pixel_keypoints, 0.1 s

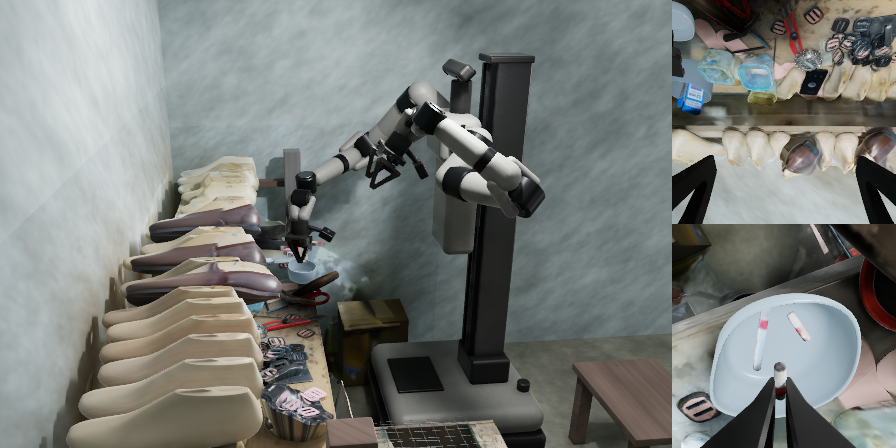R -111 109 2000, 1 94 34, -25 33 -91, 6. L 91 -114 1634, -57 78 26, 7 36 -93, 89. Camera 859, 0 -94 -34

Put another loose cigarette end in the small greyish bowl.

R465505499467558497465561501
